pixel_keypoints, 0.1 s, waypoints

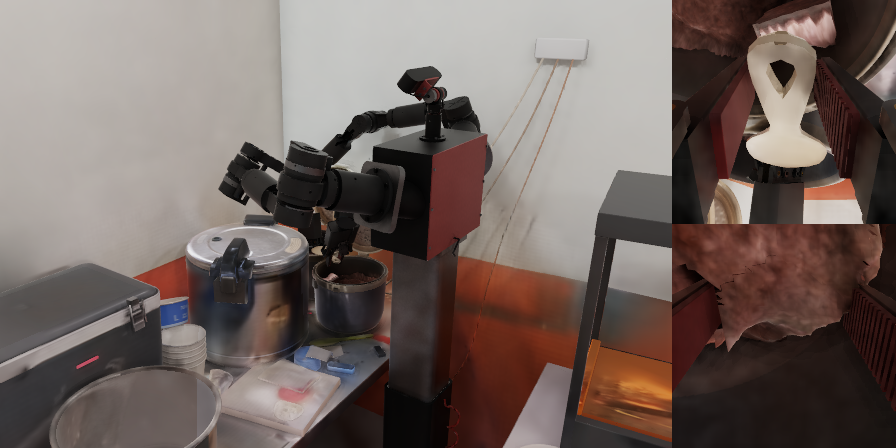R -81 176 2269, 11 99 7, 74 -3 -67, 63. L -7 123 2023, -14 56 82, -93 21 -30, 32. Camera 1045, 0 -94 -34

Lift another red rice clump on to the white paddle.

R475524500470570502488571499 L502526502495555505500554500
